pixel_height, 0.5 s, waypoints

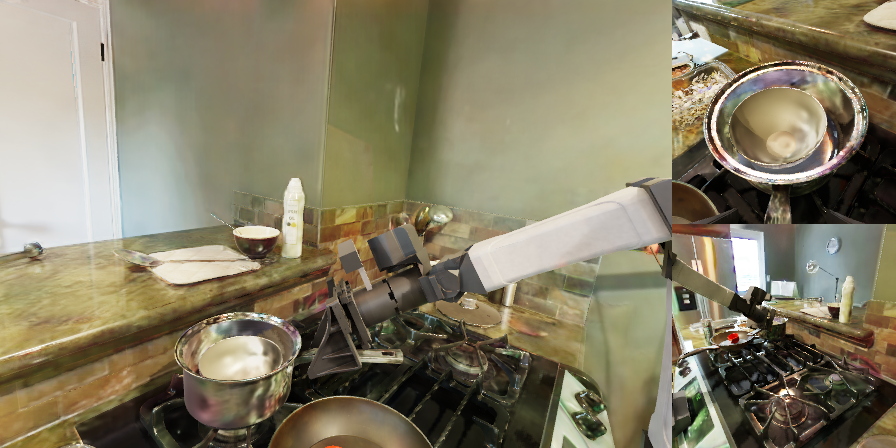R -5 303 450, -88 47 -4, -1 7 100, 74. Camera 432, 2 20 98, 100 -8 0

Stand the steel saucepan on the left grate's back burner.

R349314203505508490500
